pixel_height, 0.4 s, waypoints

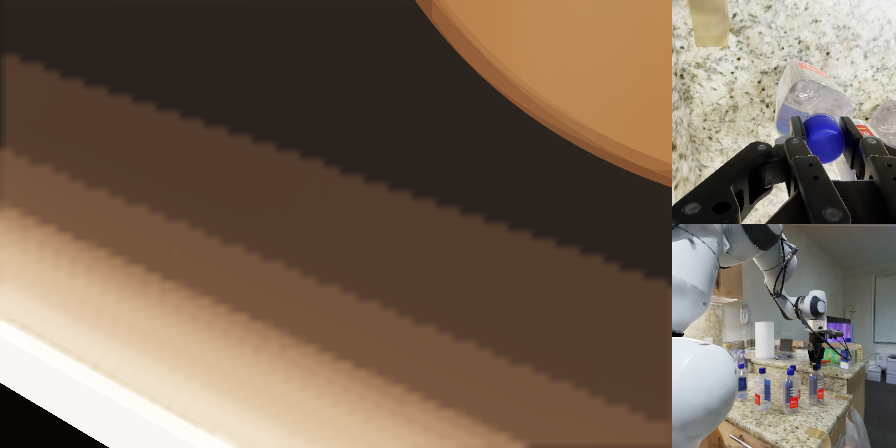R -155 570 1041, 0 100 0, 86 0 -51, 31. Camera 741, 0 63 78, 100 0 0

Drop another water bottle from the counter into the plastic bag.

R283024209500500499469
